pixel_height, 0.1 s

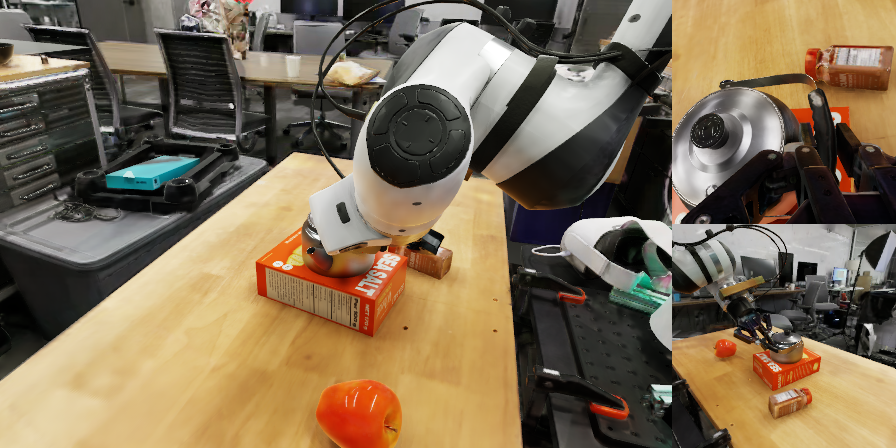R 87 298 547, 8 63 77, 90 28 -33, 18. Camera 423, 2 46 89, 100 -4 0

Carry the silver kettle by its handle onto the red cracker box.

R386237121500500504513
